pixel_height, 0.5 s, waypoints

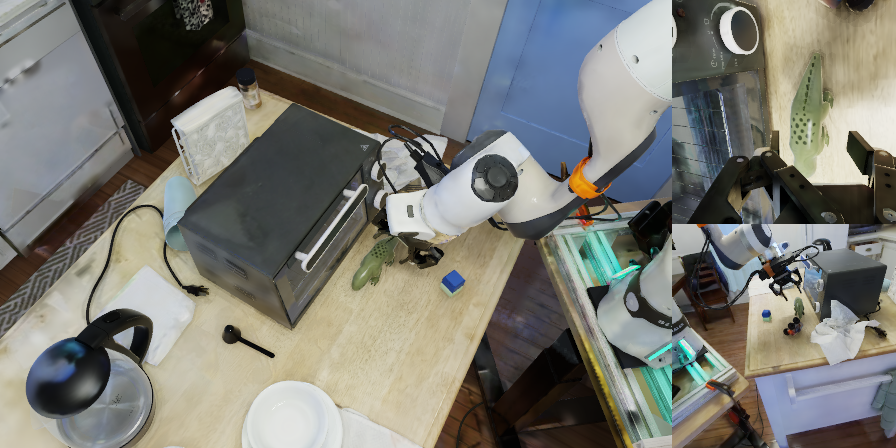R 104 868 535, -33 91 24, 73 41 -54, 66. Camera 955, 0 83 56, 100 0 0

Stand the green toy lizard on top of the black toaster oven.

R376257029497500495500
